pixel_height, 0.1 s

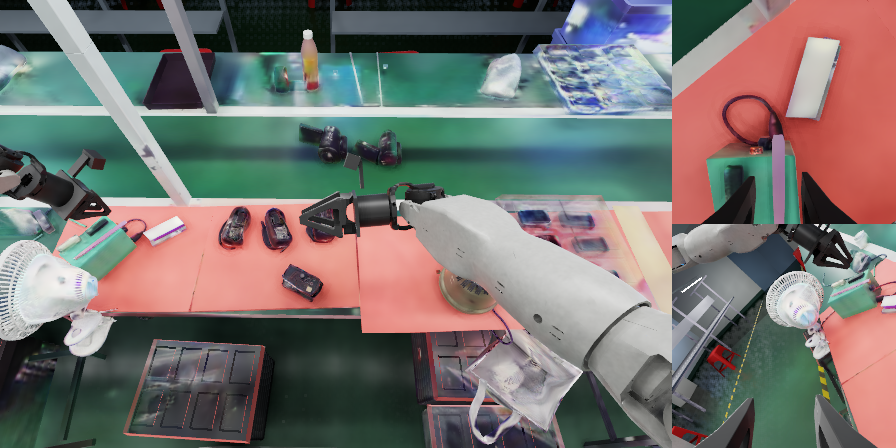R -52 496 327, -100 7 -6, 0 71 71, 33. L -526 611 425, 22 94 25, 78 -1 -62, 25. Camera 766, 0 85 53, 100 0 0

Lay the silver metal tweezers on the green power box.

R307216270500500500501 L098207161501499500501
